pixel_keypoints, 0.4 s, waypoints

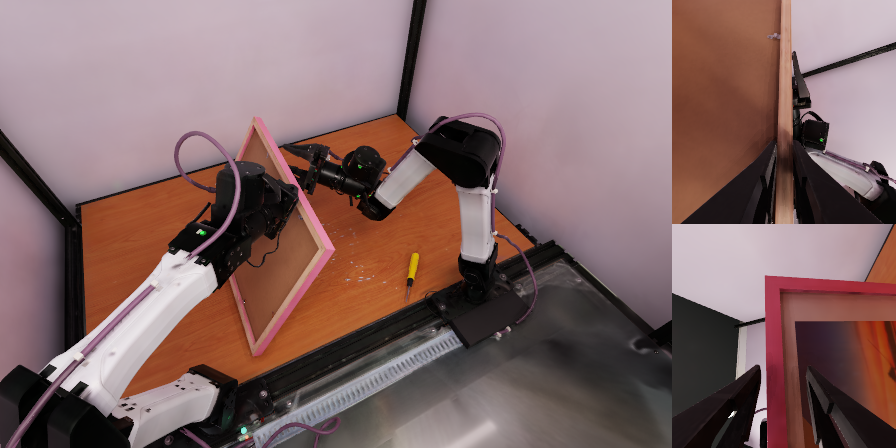R -116 -151 822, -93 -35 -6, -33 78 53, 44. L -88 -59 700, 33 -39 86, 47 -73 -51, 15. Camera 782, 0 -65 -76

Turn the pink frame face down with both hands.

R526407496478366507473409512 L421487498453444503449456493
